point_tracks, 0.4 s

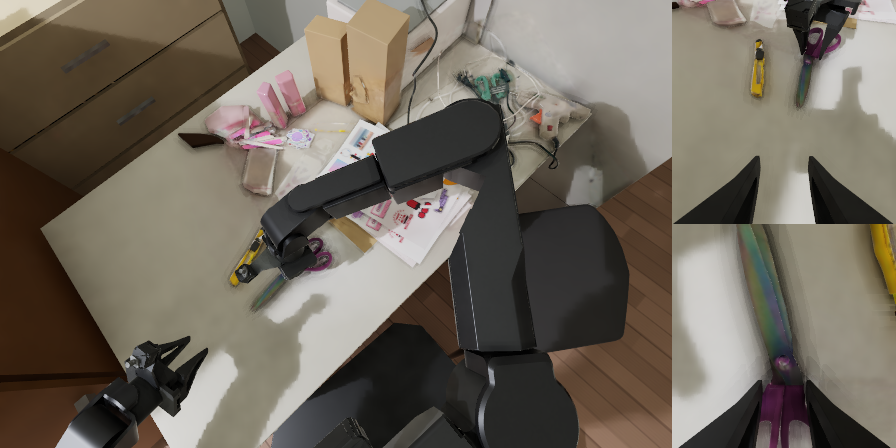R -89 88 729, -1 48 88, -56 -73 39, 34. L -251 219 612, 44 -42 79, 87 43 -25, 38. Base. Camera 722, -9 -37 -92
0: (287.3, 241.0, 0.624)
1: (300.2, 276.1, 0.719)
2: (287.0, 256.3, 0.740)
10: (131.7, 405.7, 0.517)
11: (206.3, 357.4, 0.604)
12: (181.2, 340.2, 0.619)
base: (0.000, 0.000, 0.000)

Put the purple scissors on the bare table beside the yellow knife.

0: (287.2, 241.2, 0.627)
1: (301.4, 278.2, 0.720)
2: (285.3, 253.7, 0.745)
10: (131.6, 405.7, 0.517)
11: (206.3, 357.5, 0.604)
12: (181.0, 340.2, 0.619)
